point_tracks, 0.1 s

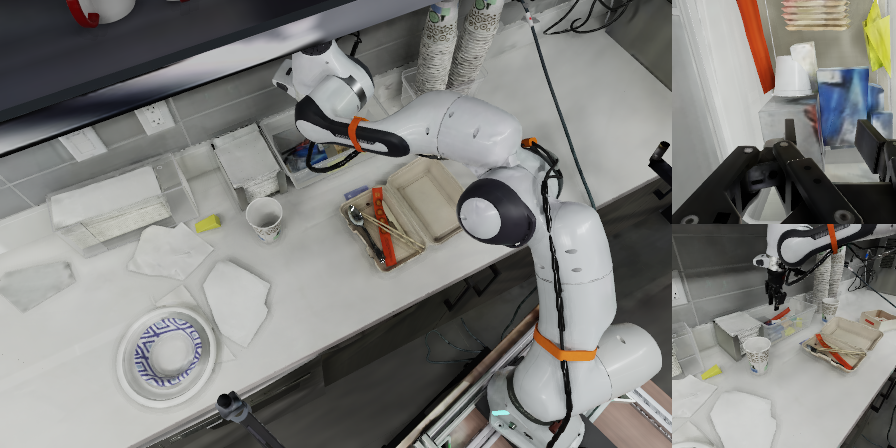R -64 -254 1221, -6 27 96, 30 92 -24, 48. Camera 1119, 1 -46 -89
0: (312.1, 102.4, 1.106)
1: (307.6, 114.9, 1.230)
2: (315.1, 137.9, 1.213)

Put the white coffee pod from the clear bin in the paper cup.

0: (316.5, 99.6, 1.124)
1: (310.3, 111.6, 1.247)
2: (318.4, 134.1, 1.232)
